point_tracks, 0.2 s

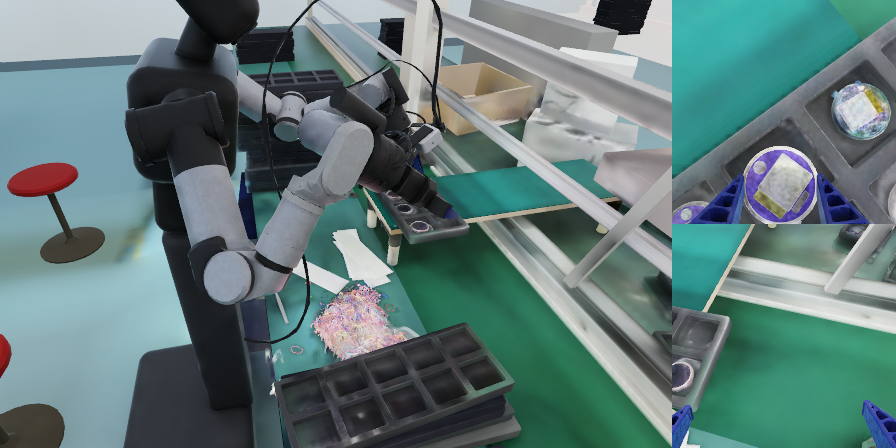R 196 -43 825, 72 24 65, 49 49 -72, 103. L 242 -126 1201, 53 79 30, -36 54 -76, 44. Camera 787, 0 -82 -58
0: (398.1, 183.0, 0.747)
1: (416.9, 188.3, 0.870)
2: (458.9, 216.8, 0.780)
10: (400.7, 143.6, 1.165)
11: (419.0, 184.7, 1.177)
12: (423.7, 174.4, 1.226)

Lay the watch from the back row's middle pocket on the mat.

10: (388.7, 142.5, 1.175)
11: (410.7, 178.5, 1.203)
12: (412.1, 175.3, 1.219)
